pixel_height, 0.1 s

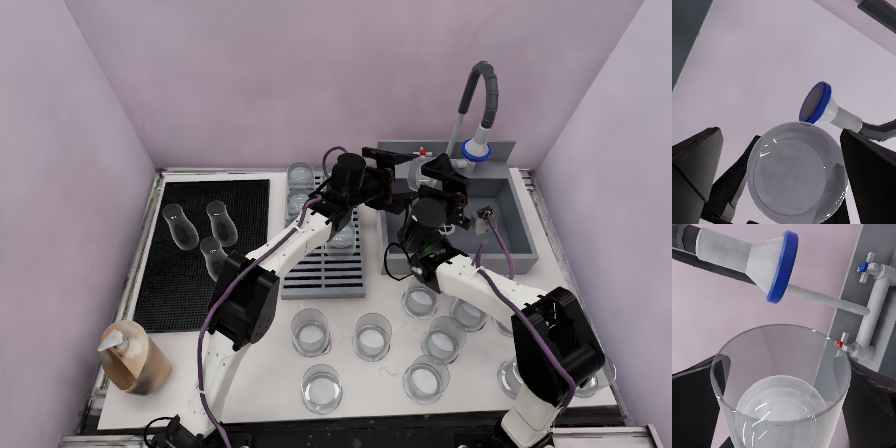R 243 644 577, 64 -5 77, 26 95 -16, 77. L 178 685 612, 77 22 60, -12 -88 47, 85. Camera 934, 1 82 57, 100 -1 0

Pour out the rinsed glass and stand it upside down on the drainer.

R446175289499499499459 L422175267501504501501
